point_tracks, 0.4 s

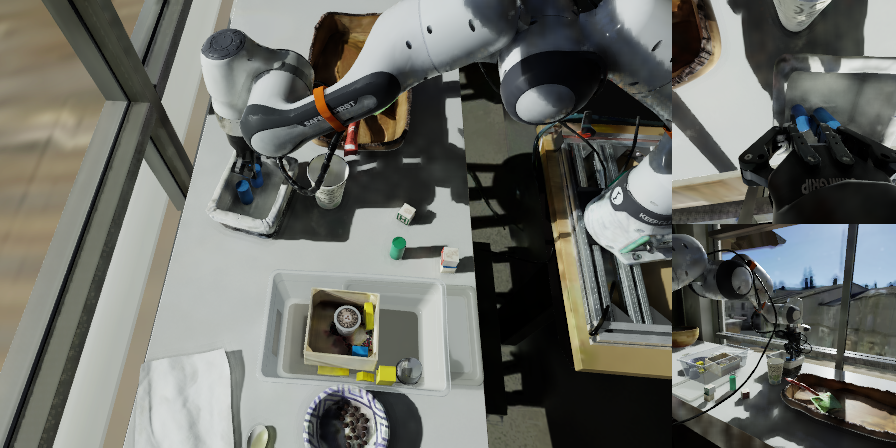R -181 -123 1002, -3 45 89, -27 86 -44, 29. Camera 904, 0 -46 -89
0: (246.0, 135.0, 0.894)
1: (258.1, 159.9, 1.012)
2: (250.2, 177.7, 0.991)

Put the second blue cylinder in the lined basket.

0: (246.5, 134.3, 0.894)
1: (259.7, 157.2, 1.014)
2: (249.7, 179.8, 0.987)
